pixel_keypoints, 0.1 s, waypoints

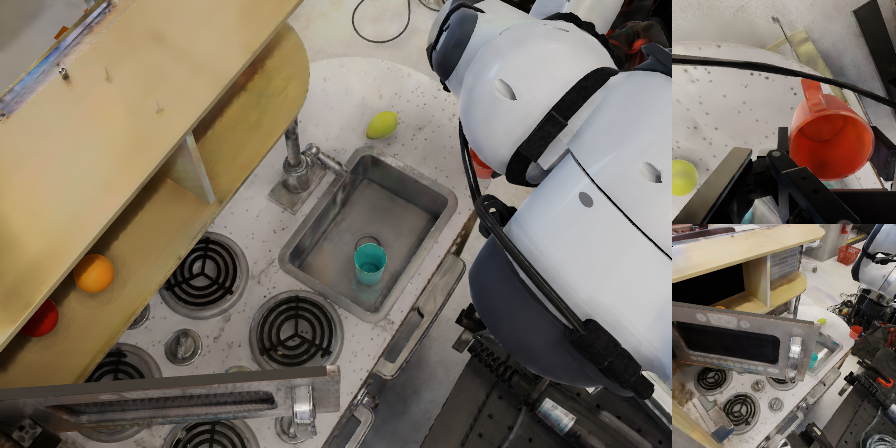R 224 -100 1026, -12 47 87, 45 81 -37, 59. Camera 970, 0 -41 -91

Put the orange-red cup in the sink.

R650338496618396490632426504
